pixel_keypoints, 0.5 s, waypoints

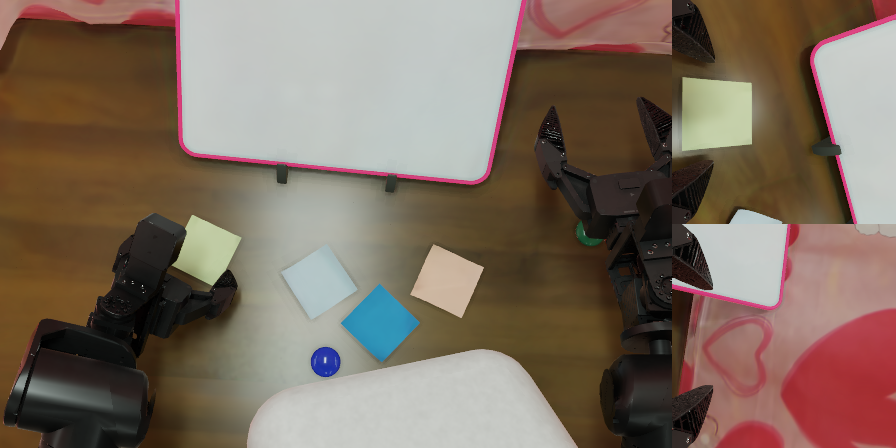R 289 -141 937, -9 -88 46, 100 -10 0, 92. L -184 40 1109, 24 -35 90, 90 44 -7, 92. Camera 1122, 0 -17 -99

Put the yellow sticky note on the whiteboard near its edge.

L332594524407565521333513522
